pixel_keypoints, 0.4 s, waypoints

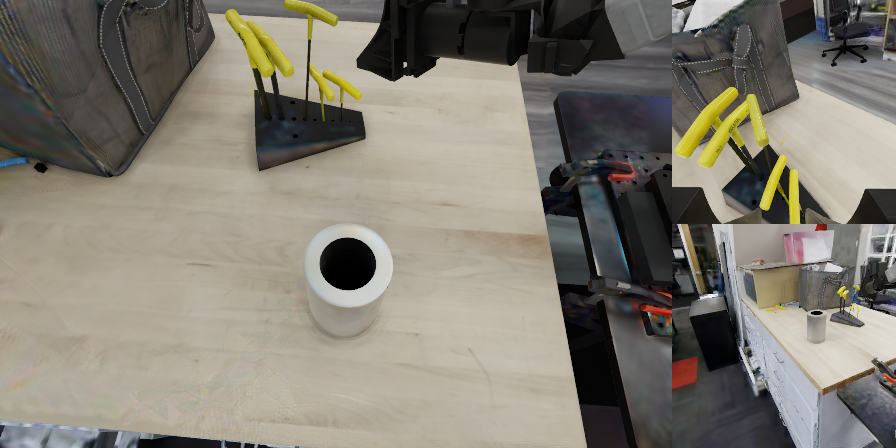R 51 -227 557, -75 -34 56, 65 -54 54, 38. Camera 574, 1 -46 -89

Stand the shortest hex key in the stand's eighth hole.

R626279492533273497561251499
